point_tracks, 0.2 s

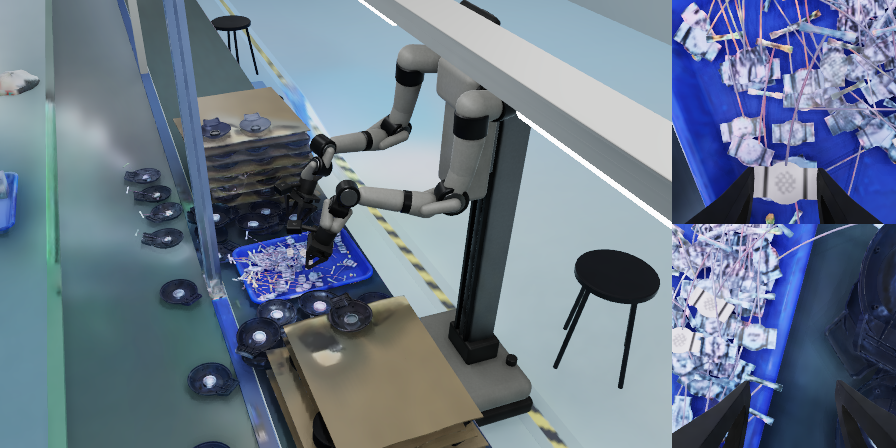R -131 -21 2079, -36 89 28, -60 -45 65, 54. L -77 108 1905, -44 73 52, 3 -56 83, 38. Base. Camera 1245, 0 -83 -56
0: (307.7, 182.7, 2.046)
1: (301.0, 222.6, 2.055)
2: (287.7, 212.0, 2.104)
10: (327.4, 231.2, 1.843)
11: (309.9, 255.5, 1.929)
12: (308.7, 267.8, 1.881)
base: (0.000, 0.000, 0.000)

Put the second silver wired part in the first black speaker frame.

0: (309.0, 185.5, 2.034)
1: (302.0, 225.7, 2.044)
2: (288.7, 214.6, 2.094)
10: (333.4, 234.2, 1.825)
11: (314.9, 262.5, 1.895)
12: (314.4, 266.7, 1.879)
base: (0.000, 0.000, 0.001)
